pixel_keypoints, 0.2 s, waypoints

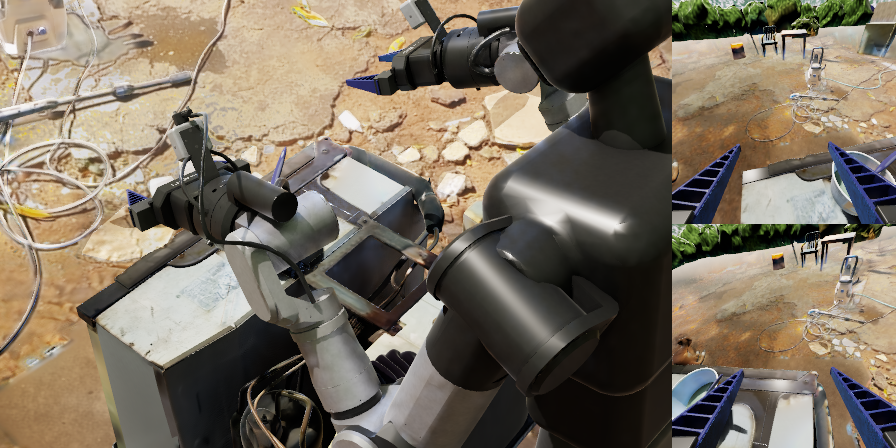R 50 -245 1531, -82 -7 57, 52 -48 70, 101. L -230 -62 1303, -60 -33 73, 79 -40 47, 103. Camera 1063, 0 -75 -67

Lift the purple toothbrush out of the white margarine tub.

R586278499503312496533286497
